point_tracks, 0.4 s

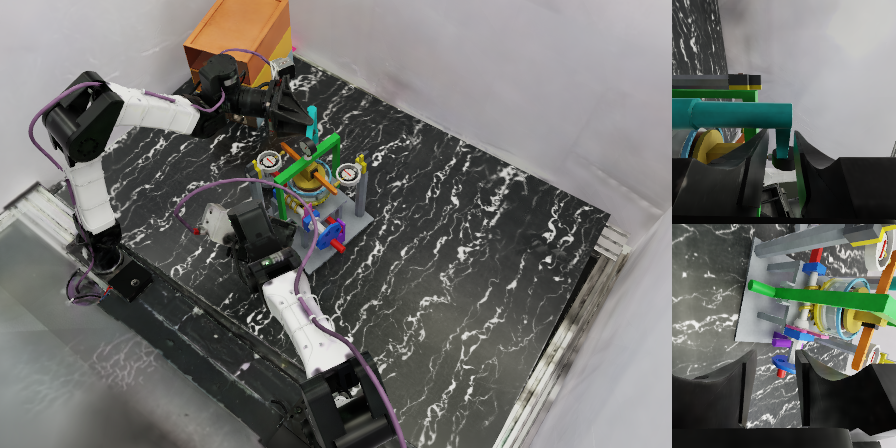R -111 22 1073, -18 -27 95, 38 -91 -18, 38. L -54 -198 1116, 99 14 -8, 1 -54 -84, 24. Camera 1105, 1 -53 -85
0: (282.9, 256.1, 0.959)
1: (271.5, 249.6, 1.078)
2: (282.6, 221.6, 1.067)
10: (249.3, 115.9, 1.126)
11: (308.4, 115.7, 1.098)
12: (309.1, 131.2, 1.135)

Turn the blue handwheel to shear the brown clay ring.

0: (320.0, 265.1, 0.965)
1: (297.6, 262.3, 1.080)
2: (313.4, 235.6, 1.078)
10: (249.3, 115.2, 1.125)
11: (308.4, 114.3, 1.097)
12: (309.2, 130.4, 1.135)
